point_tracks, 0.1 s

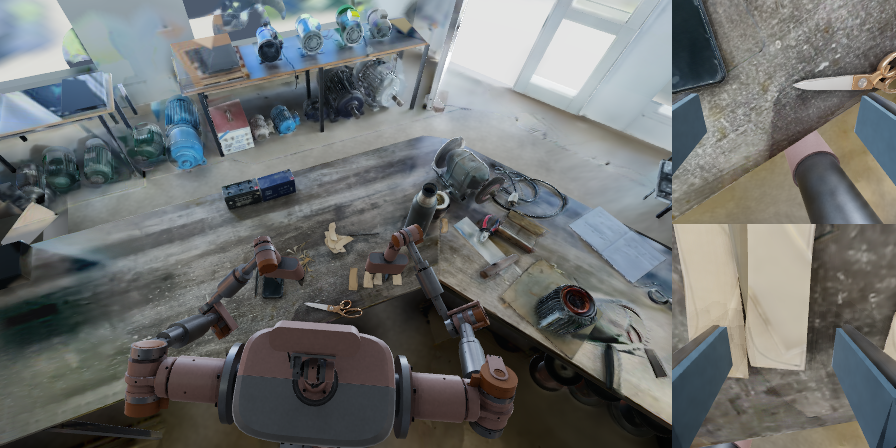R 175 210 1475, -11 54 84, 99 6 9, 50. L -163 202 1311, 17 51 85, 97 7 -23, 78. Camera 1388, 1 -54 -84
0: (386.5, 263.2, 1.375)
1: (371.2, 276.2, 1.472)
2: (388.4, 277.0, 1.478)
10: (280.0, 267.2, 1.209)
11: (303.2, 282.3, 1.299)
12: (277.3, 279.5, 1.322)

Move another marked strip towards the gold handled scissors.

0: (385.3, 263.9, 1.378)
1: (370.4, 276.8, 1.476)
2: (387.1, 277.7, 1.482)
10: (280.1, 267.2, 1.209)
11: (303.2, 282.4, 1.299)
12: (277.3, 279.6, 1.322)
